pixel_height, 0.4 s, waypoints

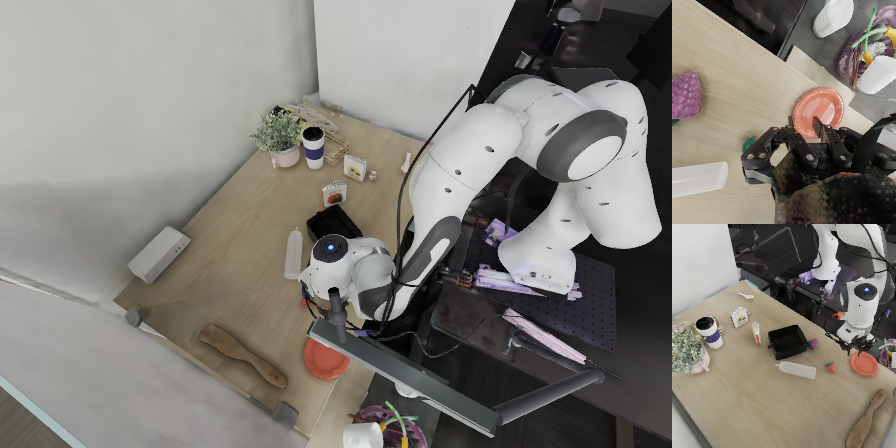R -12 826 180, 0 98 -21, 3 -21 -98, 40. Camera 887, 0 85 53, 100 0 0

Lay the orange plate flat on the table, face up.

R326325059501496500501
